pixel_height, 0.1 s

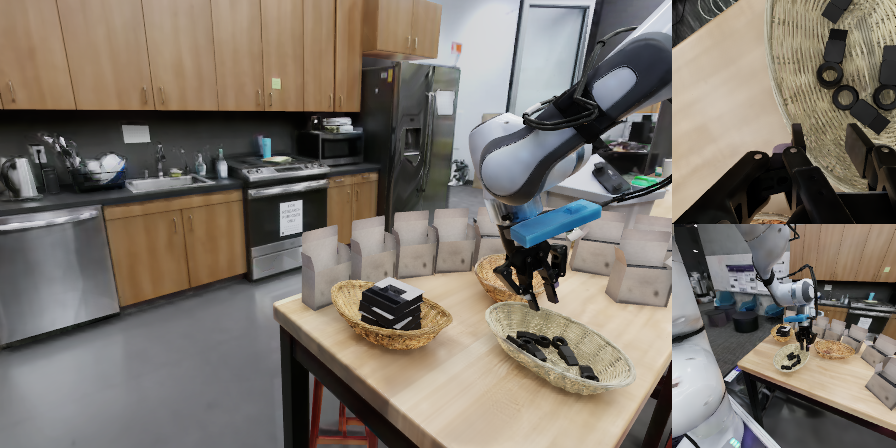R 386 339 604, 36 92 -18, -92 32 -20, 36. Camera 423, 0 31 95, 100 -1 0

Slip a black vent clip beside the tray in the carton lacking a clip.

R545306083492500502501
